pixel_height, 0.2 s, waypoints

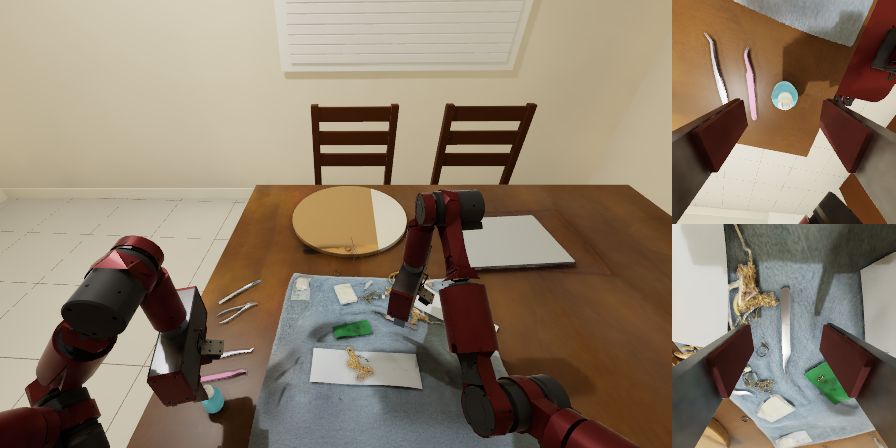R 150 610 457, -1 100 1, -44 0 -90, 56. L -244 560 282, 2 100 -2, 21 -2 -98, 61. Base. Camera 662, -1 61 79, 100 1 0

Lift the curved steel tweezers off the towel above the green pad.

R404312050500500500468 L202377101500499500499 B500500499
